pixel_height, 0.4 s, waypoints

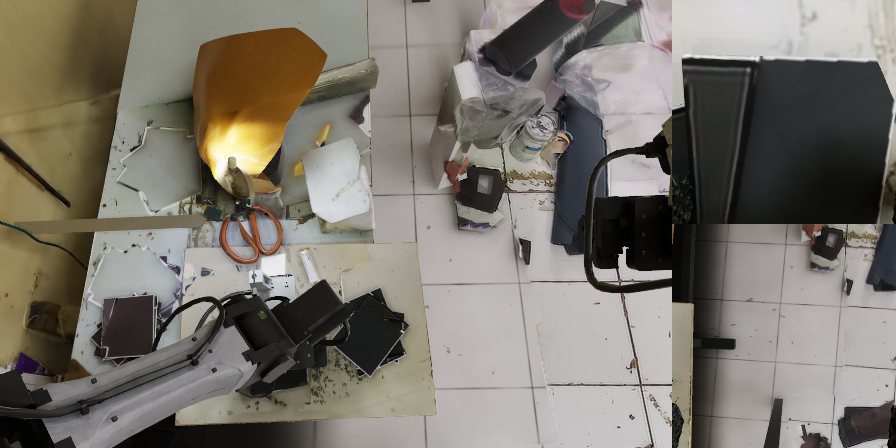R 309 494 211, -5 89 45, 100 2 5, 94. L -86 774 138, -4 98 20, 100 3 9, 90. Camera 799, 0 92 40, 100 0 0

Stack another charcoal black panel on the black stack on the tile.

R630226305 L279345027499500500482
